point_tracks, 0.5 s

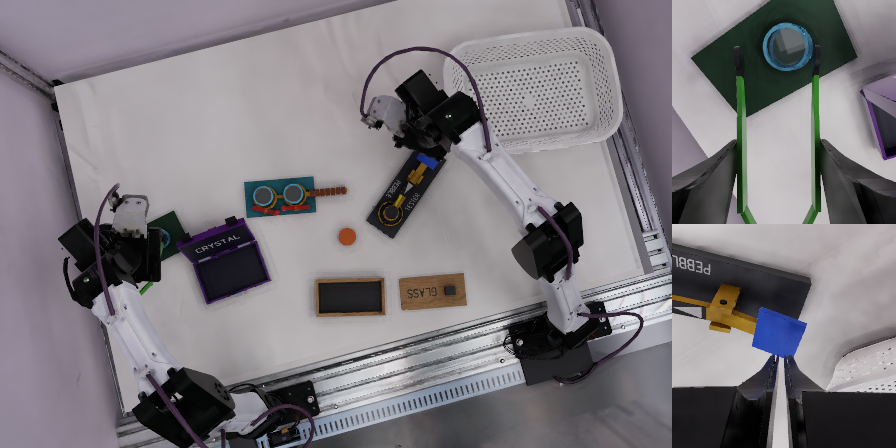R 182 -150 1240, -16 3 99, 34 -94 8, 0. L -376 70 1224, -1 -24 97, 100 7 3, 57. Camera 1322, 0 -9 -100
0: (450.0, 137.2, 1.122)
1: (427.7, 151.9, 1.239)
2: (431.1, 142.4, 1.241)
10: (121.1, 280.8, 1.107)
11: (161.1, 261.6, 1.225)
12: (120.8, 258.9, 1.223)

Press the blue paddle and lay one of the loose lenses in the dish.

10: (122.2, 284.3, 1.113)
11: (162.3, 263.7, 1.229)
12: (124.5, 260.0, 1.229)
